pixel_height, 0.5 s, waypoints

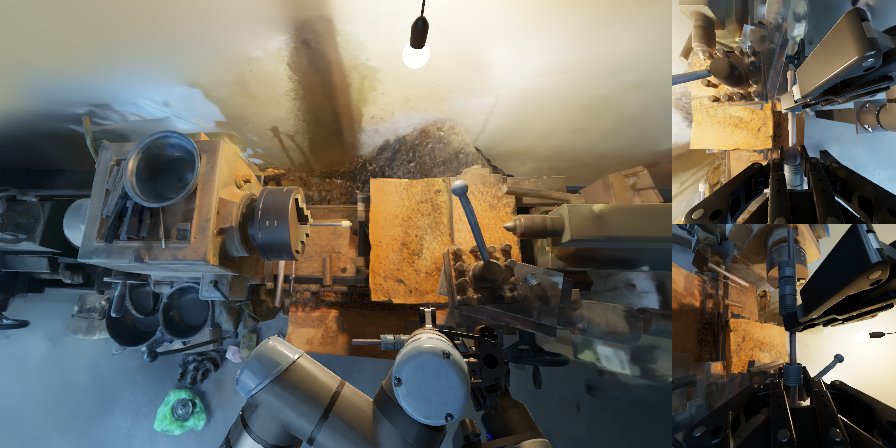R 163 678 -87, -23 61 76, 7 -76 64, 29. L 91 666 -79, 13 99 -1, -2 0 -100, 25. Camera 1050, -13 97 23, 99 13 0

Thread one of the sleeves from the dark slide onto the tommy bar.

R465348370500500500514 L429344383500500500476
